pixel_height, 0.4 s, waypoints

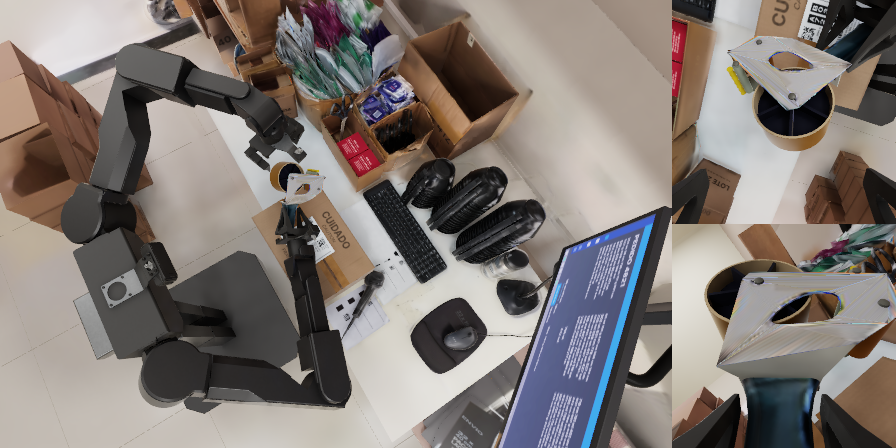R -128 1105 342, -19 -1 98, 80 58 16, 49. L -142 950 448, 10 99 -10, -66 0 -75, 99. Camera 1331, 0 96 26, 100 0 0

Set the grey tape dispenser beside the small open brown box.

R288200247509497500457 L281154380500500500501
